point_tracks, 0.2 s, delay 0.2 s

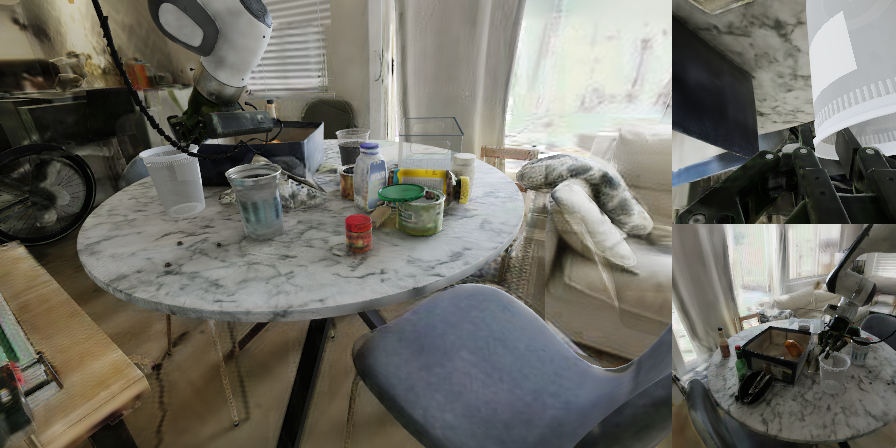R -327 -174 738, -58 50 65, -59 29 -75, 24. Camera 289, -5 -90 -44
0: (207.1, 107.1, 0.660)
1: (198.5, 145.0, 0.754)
2: (180.3, 147.2, 0.721)

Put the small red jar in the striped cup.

0: (217.6, 78.1, 0.608)
1: (218.3, 123.7, 0.718)
2: (180.3, 125.6, 0.657)
